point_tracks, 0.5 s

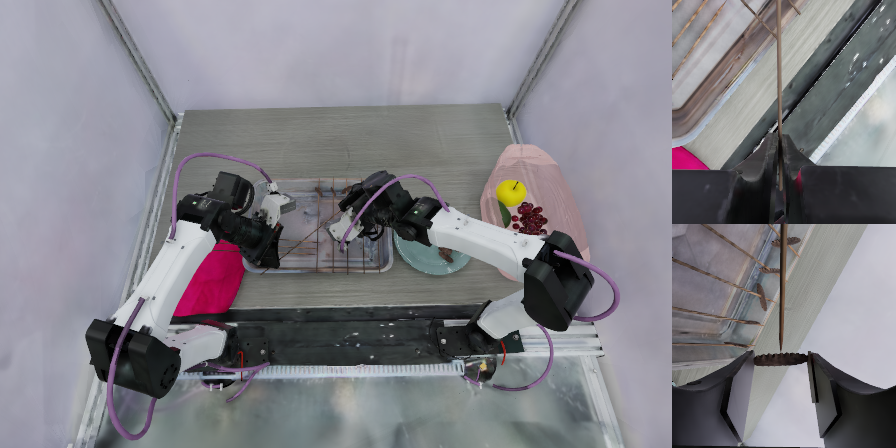R 56 -66 911, -53 -15 83, -47 -77 -44, 45. L -135 82 830, 59 30 75, 63 41 -66, 2. Camera 941, -1 -47 -88
0: (390.3, 202.1, 0.811)
1: (364.3, 207.6, 0.925)
2: (352.6, 186.5, 0.897)
10: (233.5, 246.6, 0.740)
11: (278.5, 262.7, 0.823)
12: (273.5, 258.2, 0.837)

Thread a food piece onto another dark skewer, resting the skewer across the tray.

0: (387.6, 205.6, 0.808)
1: (361.1, 211.0, 0.921)
2: (349.2, 190.9, 0.893)
10: (233.6, 246.7, 0.740)
11: (278.3, 262.6, 0.823)
12: (273.7, 258.4, 0.836)
